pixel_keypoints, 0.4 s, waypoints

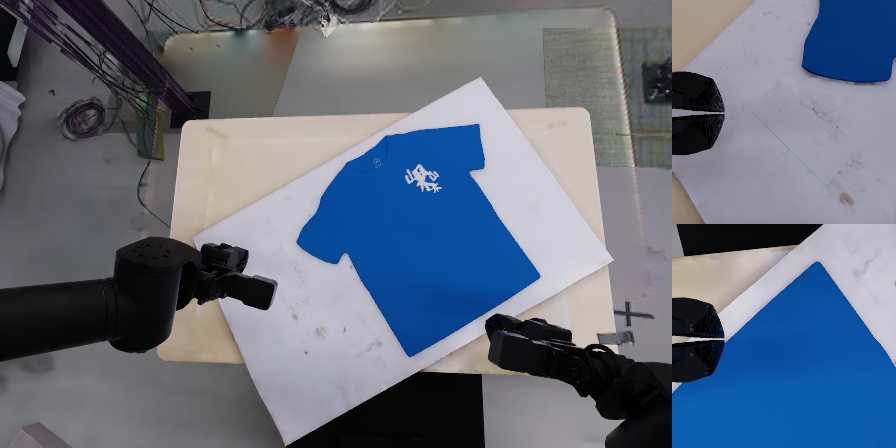R 299 196 748, -22 -2 98, 22 -98 3, 0. L -199 77 834, 13 -2 99, -29 96 6, 0. Camera 881, -12 -20 -97

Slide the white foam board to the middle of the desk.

R761590506719582509717567508 L371633478398628479397609483
